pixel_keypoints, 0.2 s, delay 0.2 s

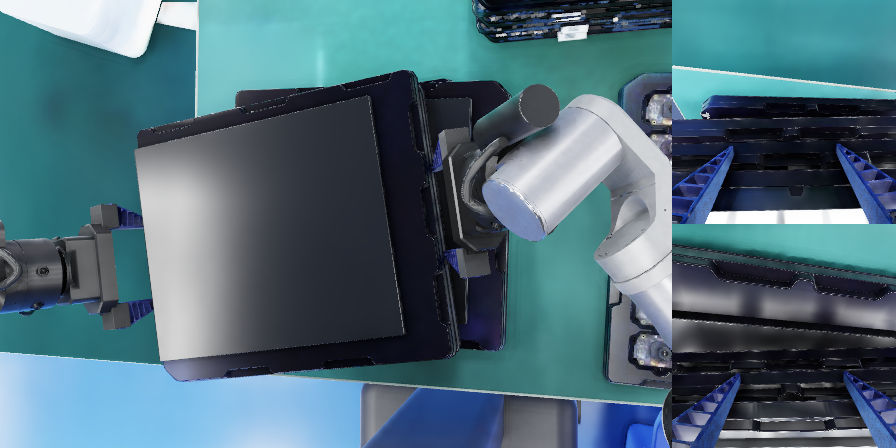R 135 -17 816, -12 9 99, 14 99 -8, 103. L -256 55 940, 65 -4 76, -14 -99 7, 103. Camera 924, -31 -3 -95

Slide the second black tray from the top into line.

R629466500589412499604558499 L247565497321492496330619496
